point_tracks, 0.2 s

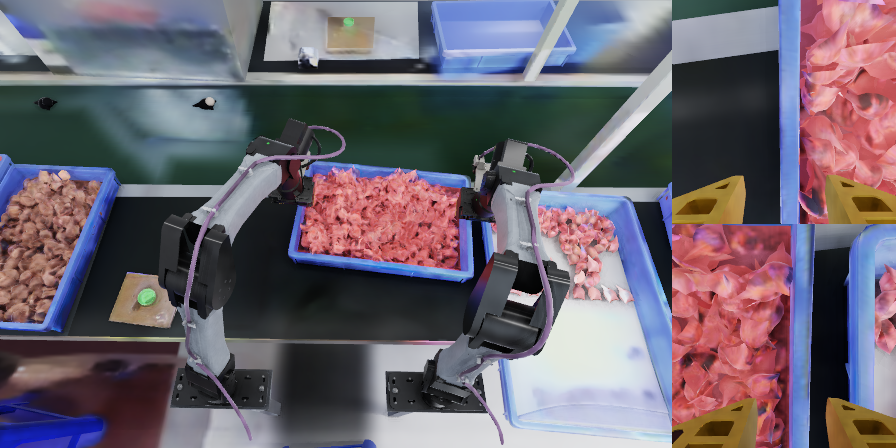R 318 -30 889, 5 14 99, 99 11 -6, 30. L -95 -61 919, 5 24 97, 99 11 -8, 36. Camera 894, -1 -48 -88
0: (490.8, 200.7, 0.770)
1: (461.6, 209.8, 0.890)
2: (483.5, 212.1, 0.887)
10: (287.6, 181.2, 0.802)
11: (308.0, 199.7, 0.916)
12: (284.9, 197.3, 0.921)

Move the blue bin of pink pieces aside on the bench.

0: (491.3, 202.1, 0.775)
1: (462.7, 211.8, 0.895)
2: (484.3, 214.2, 0.892)
10: (289.8, 178.9, 0.800)
11: (309.5, 196.7, 0.915)
12: (286.5, 194.4, 0.919)
